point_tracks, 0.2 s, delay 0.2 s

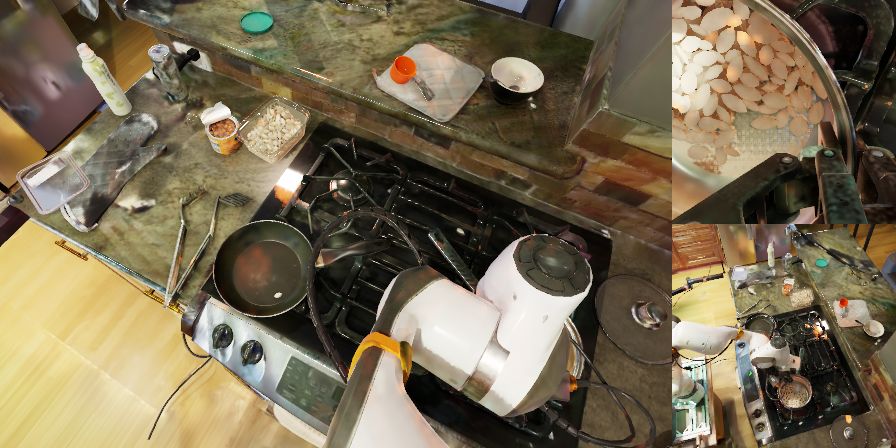R 245 199 642, 13 48 87, -98 -7 18, 8. Camera 987, 3 -47 -88
0: (491.7, 320.3, 0.537)
1: (483.4, 337.9, 0.639)
2: (466.8, 335.9, 0.644)

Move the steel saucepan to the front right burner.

0: (495.6, 321.9, 0.538)
1: (485.5, 340.3, 0.639)
2: (473.5, 338.5, 0.643)
